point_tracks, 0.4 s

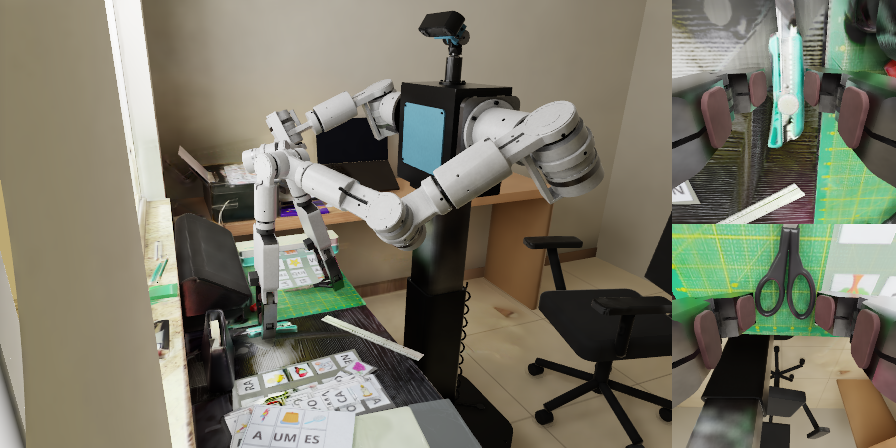R -7 181 1503, 30 86 42, -32 -33 89, 63. L -188 283 1273, -5 94 34, -27 -34 90, 47. Camera 711, 0 -94 -34
0: (322.1, 249.6, 1.452)
1: (338.0, 287.0, 1.466)
2: (329.8, 275.6, 1.539)
10: (265.9, 289.6, 1.232)
11: (264.4, 323.0, 1.303)
12: (267.8, 336.4, 1.242)

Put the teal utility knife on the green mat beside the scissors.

0: (322.0, 249.9, 1.453)
1: (339.0, 288.3, 1.459)
2: (329.2, 274.7, 1.547)
10: (266.0, 290.0, 1.233)
11: (265.1, 325.9, 1.292)
12: (267.2, 334.3, 1.254)
